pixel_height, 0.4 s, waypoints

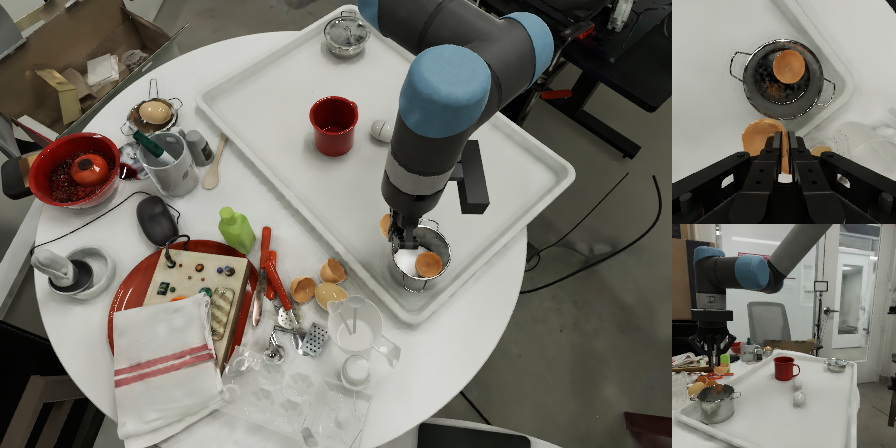R 83 591 290, -5 100 -3, 0 -3 -100, 5. Camera 739, -1 89 45, 100 1 0

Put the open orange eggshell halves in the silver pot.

R423241138504477494495
